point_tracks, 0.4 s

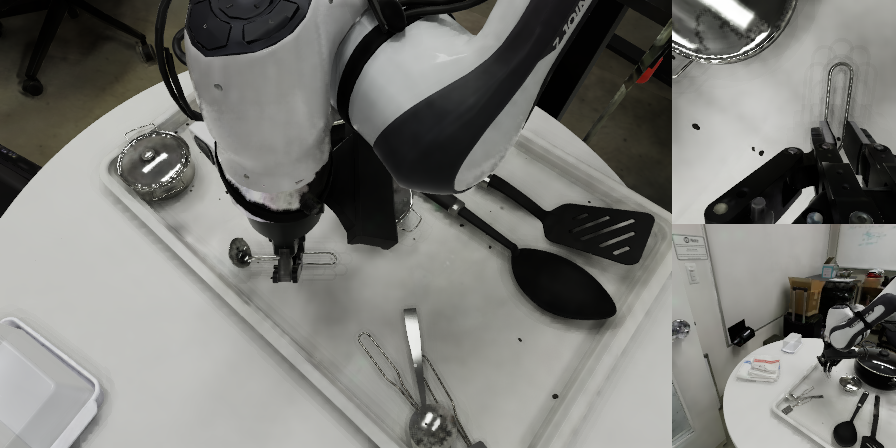R -51 37 541, -1 46 89, 0 89 -46, 15. Camera 536, -1 -46 -89
0: (283.7, 205.5, 0.435)
1: (293.9, 241.7, 0.550)
2: (292.5, 268.8, 0.533)

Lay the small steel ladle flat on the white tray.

0: (291.2, 246.4, 0.419)
1: (305.7, 281.5, 0.530)
2: (296.4, 295.6, 0.522)
